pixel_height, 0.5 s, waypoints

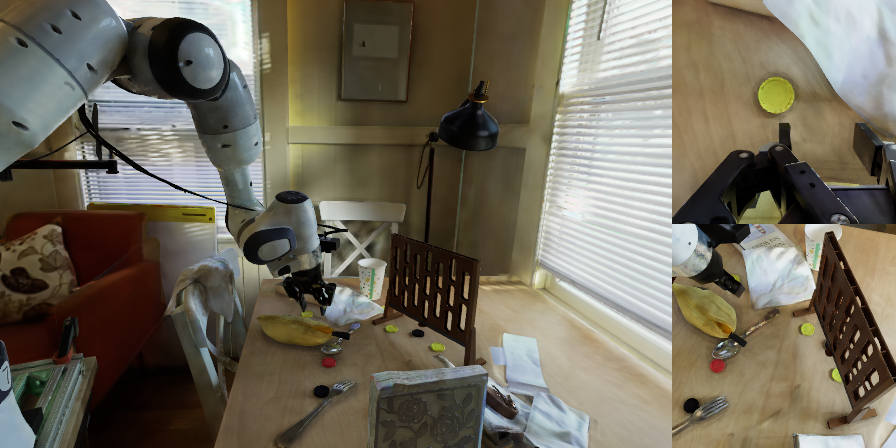R -52 447 919, 11 93 36, 95 1 -32, 51. Camera 488, 0 23 97, 100 -2 0

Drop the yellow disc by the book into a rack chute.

R307308031536463496501
